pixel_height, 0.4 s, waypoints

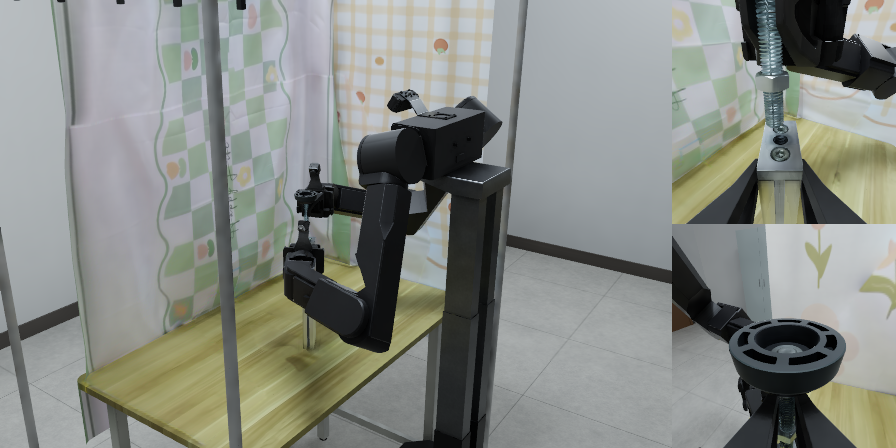R -77 584 1691, -24 0 -97, -97 2 24, 11. L -74 680 1676, 8 4 100, 100 1 -8, 30. Camera 979, 0 34 94, 100 0 0

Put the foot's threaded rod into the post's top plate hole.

R308209399500501501489 L307250293498500500470
